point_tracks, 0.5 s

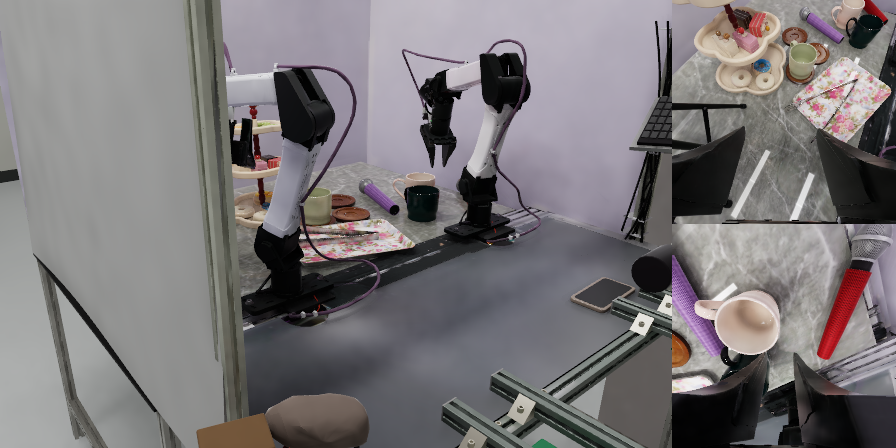R 302 -187 1710, -2 73 69, 99 -7 11, 34. L -227 -147 1299, 37 1 93, 92 14 -37, 85. Camera 583, 0 -93 -36
0: (443.5, 127.3, 1.628)
1: (428.5, 161.9, 1.707)
2: (446.3, 160.8, 1.713)
10: (204.4, 152.3, 1.187)
11: (255.6, 161.3, 1.280)
12: (215.8, 156.7, 1.318)

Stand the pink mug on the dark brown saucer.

0: (442.5, 129.4, 1.636)
1: (426.2, 163.6, 1.714)
2: (443.9, 162.9, 1.722)
10: (204.4, 152.3, 1.188)
11: (255.8, 161.3, 1.279)
12: (215.6, 156.7, 1.319)
